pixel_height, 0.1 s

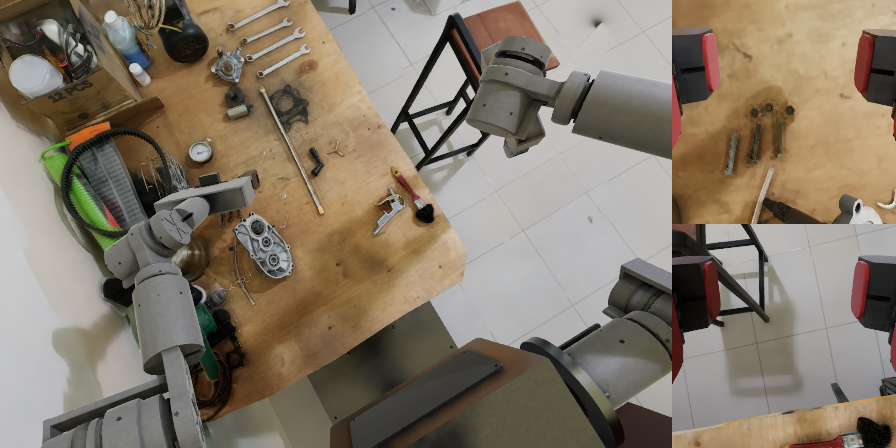R 398 830 389, 37 91 21, 31 9 -95, 106. L -275 970 289, -6 90 44, 99 -1 16, 106. Camera 1056, 1 98 18, 100 -1 0

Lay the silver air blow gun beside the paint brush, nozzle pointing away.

done
